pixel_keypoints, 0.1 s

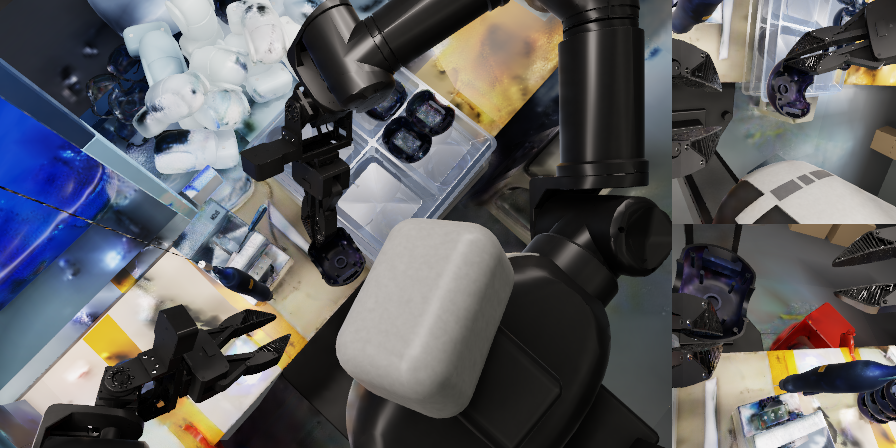R -31 28 860, -5 78 62, -64 -50 58, 6. L -91 164 779, 71 -22 67, 63 63 -46, 36. Camera 1112, 0 -18 -98

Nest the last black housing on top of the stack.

R448479506459567505452559500 L387695506465669499442629503
